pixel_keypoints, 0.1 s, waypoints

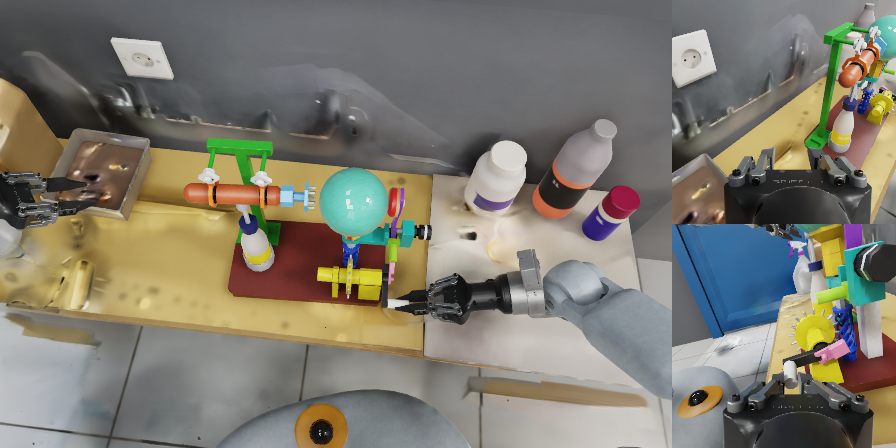R 118 146 961, -96 14 26, 8 -73 68, 16. L -408 -48 856, 69 -13 72, 55 75 -38, 40. Camera 991, 0 -46 -89

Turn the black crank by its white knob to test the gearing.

R634603483566620488566606477 L167467500256474501244438499
